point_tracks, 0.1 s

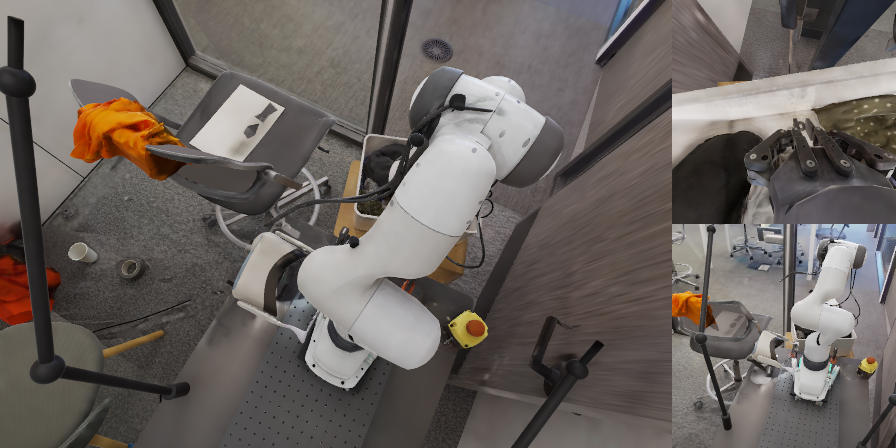R 265 6 1159, -6 67 74, -96 -24 14, 18. Camera 1165, 0 -36 -93
0: (425.0, 199.5, 1.071)
1: (421.8, 227.1, 1.157)
2: (410.4, 224.4, 1.162)

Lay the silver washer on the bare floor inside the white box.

0: (423.7, 200.9, 1.087)
1: (418.1, 227.4, 1.174)
2: (412.2, 226.0, 1.177)
